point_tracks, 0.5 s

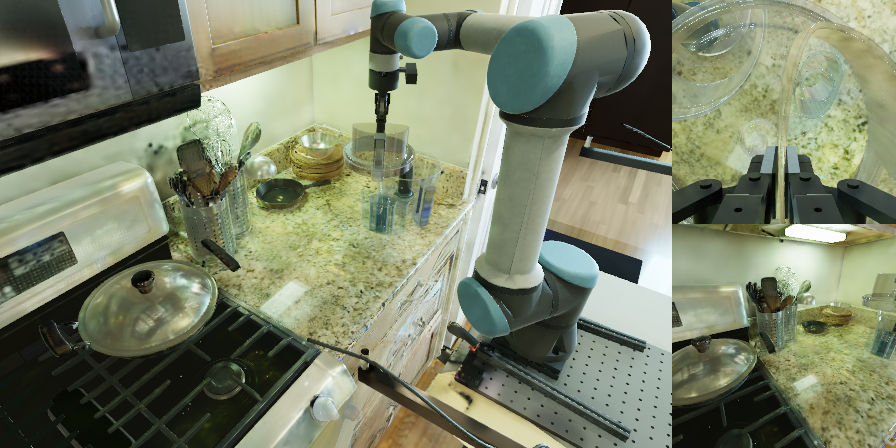R 118 -253 1125, 1 81 59, -10 58 -81, 4. Camera 755, 0 -81 -59
0: (383.4, 82.1, 1.055)
1: (380.8, 126.1, 1.135)
2: (380.7, 129.8, 1.116)

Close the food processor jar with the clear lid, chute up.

0: (417.1, 70.7, 1.130)
1: (413.1, 113.2, 1.208)
2: (412.1, 115.8, 1.192)
